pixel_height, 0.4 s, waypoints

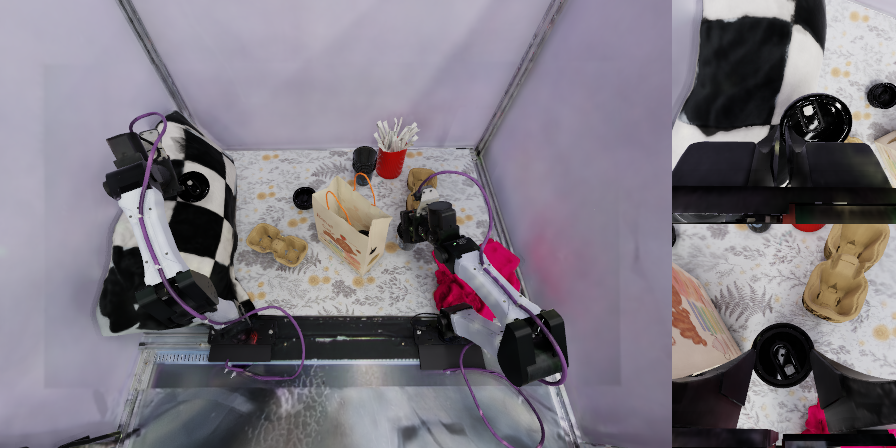R 225 819 480, -21 58 79, 97 0 26, 68. L -450 644 503, -22 71 67, 95 0 32, 8. Camera 957, -2 86 51, 100 2 0

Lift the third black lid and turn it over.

R413228129499498499460 L175188313500500500492
